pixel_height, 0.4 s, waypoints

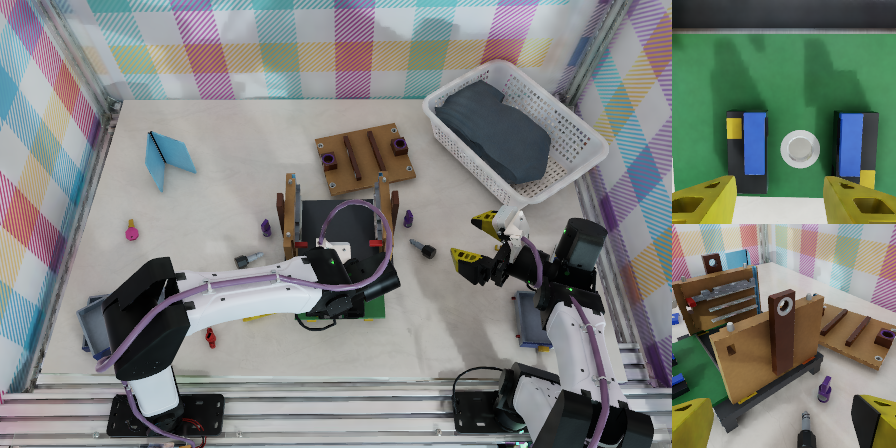R 218 776 420, -78 21 58, 59 -1 80, 69. L -15 878 347, -2 94 35, 100 1 2, 44. Camera 967, -1 87 50, 100 1 0

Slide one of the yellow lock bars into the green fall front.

R467238190500500500501 L252319059520471501498
